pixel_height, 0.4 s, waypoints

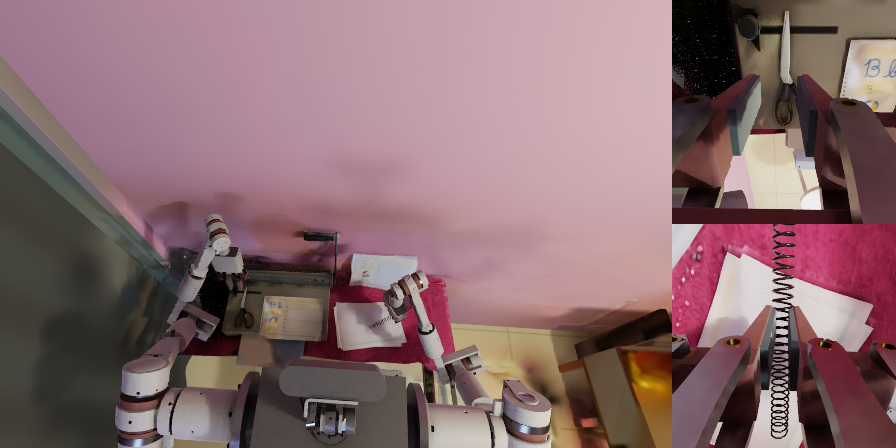R 212 1245 350, 12 99 8, 46 1 -89, 8. L -318 1151 419, -1 98 -20, 100 0 -7, 24. Camera 1323, 1 87 49, 100 -1 0

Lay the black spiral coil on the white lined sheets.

R377320063499552500496 L236287169499500500502
